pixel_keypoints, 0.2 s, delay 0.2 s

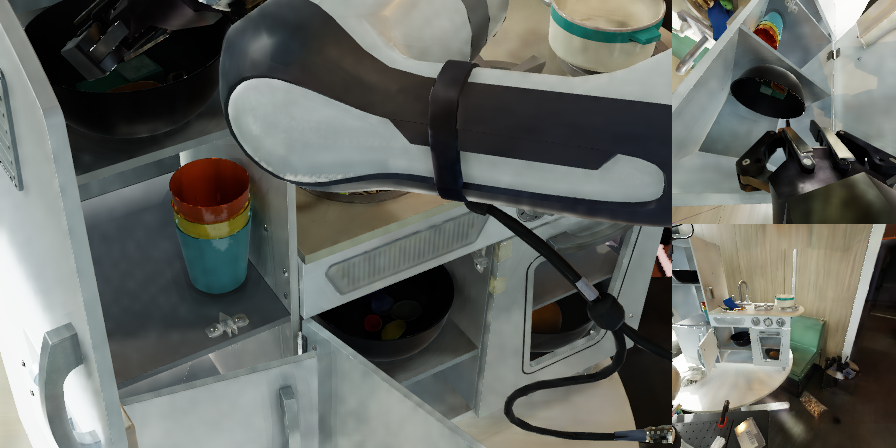R -171 -135 771, -59 19 79, -46 72 -52, 40. Camera 670, 0 -76 -65

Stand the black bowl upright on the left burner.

R325170512272234509229306510
